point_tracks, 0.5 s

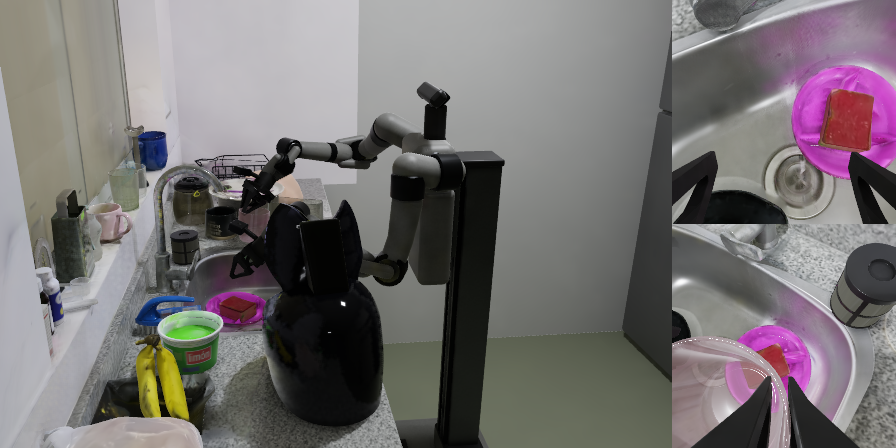R -282 -39 2025, -55 81 -19, -62 -24 74, 10. L -268 127 1870, -65 60 47, 34 -32 88, 85. Base. Camera 821, 0 -94 -34
0: (266.2, 179.7, 2.049)
1: (246.4, 212.2, 2.014)
2: (241.3, 210.0, 2.036)
10: (266.4, 243.9, 1.814)
11: (249.5, 262.1, 1.916)
12: (232.1, 276.2, 1.824)
base: (0.000, 0.000, 0.000)

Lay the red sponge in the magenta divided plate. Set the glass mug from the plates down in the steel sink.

0: (273.0, 193.7, 2.018)
1: (253.1, 227.1, 1.986)
2: (249.4, 225.5, 2.001)
10: (269.7, 241.1, 1.777)
11: (249.8, 259.4, 1.876)
12: (234.1, 274.1, 1.782)
